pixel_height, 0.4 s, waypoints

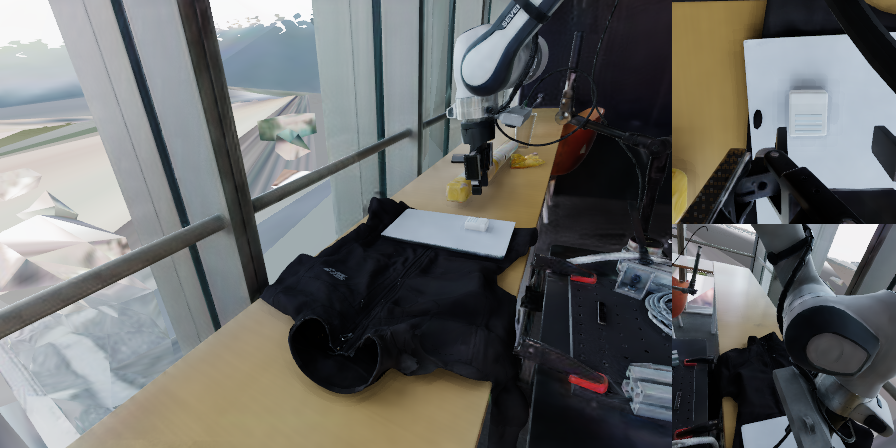R 331 284 771, 11 99 -8, -57 0 -82, 64. Camera 418, -4 41 91, 100 9 0

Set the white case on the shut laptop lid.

R481189131499499500501
